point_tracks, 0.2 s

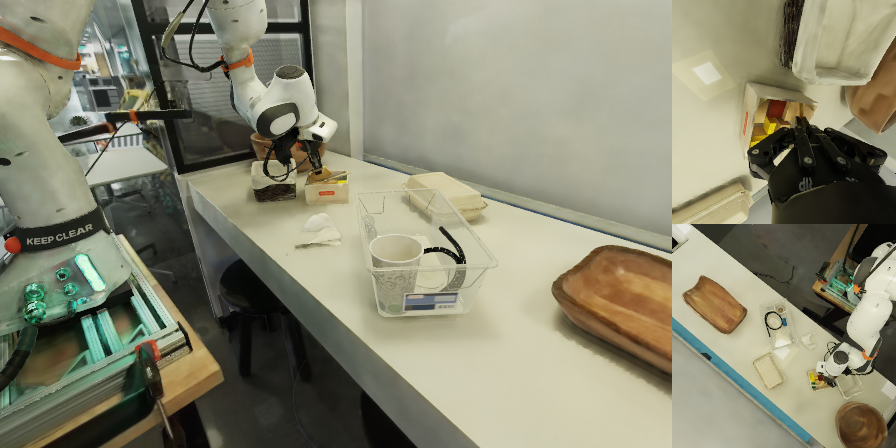R -58 -172 1065, 15 53 84, -27 -79 55, 7. Camera 406, -6 -89 -45
0: (309.6, 142.3, 0.965)
1: (318.9, 172.9, 1.058)
2: (316.9, 167.0, 1.072)

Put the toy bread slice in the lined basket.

0: (301.2, 114.9, 0.948)
1: (311.2, 148.2, 1.041)
2: (309.7, 143.9, 1.053)
